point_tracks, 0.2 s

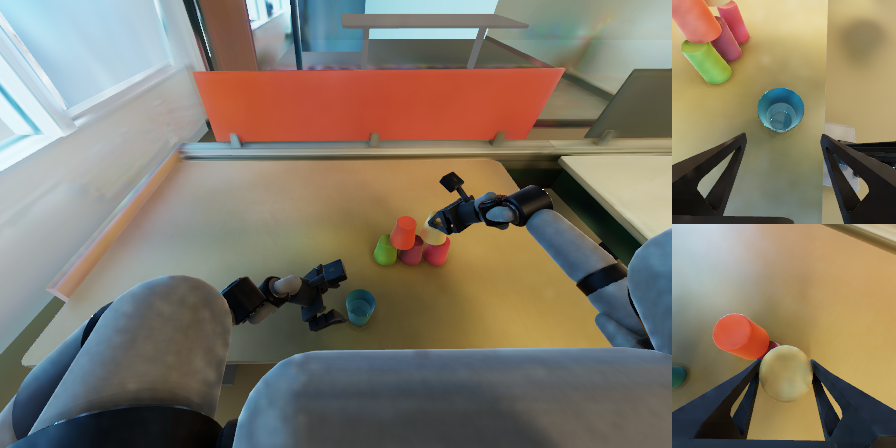R 292 -15 724, -39 13 91, 81 -41 41, 59. L 7 188 613, 73 38 57, 19 69 -70, 89. Base. Camera 683, 0 -70 -72
0: (476.5, 211.2, 0.615)
1: (429.6, 224.6, 0.708)
2: (447.7, 213.3, 0.740)
10: (298.0, 290.4, 0.545)
11: (343.4, 323.7, 0.575)
12: (334.6, 282.9, 0.651)
base: (0.000, 0.000, 0.000)

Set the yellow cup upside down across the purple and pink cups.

0: (476.4, 211.1, 0.615)
1: (430.1, 224.0, 0.709)
2: (447.0, 213.5, 0.740)
10: (297.9, 290.2, 0.545)
11: (343.4, 323.6, 0.575)
12: (334.5, 282.3, 0.651)
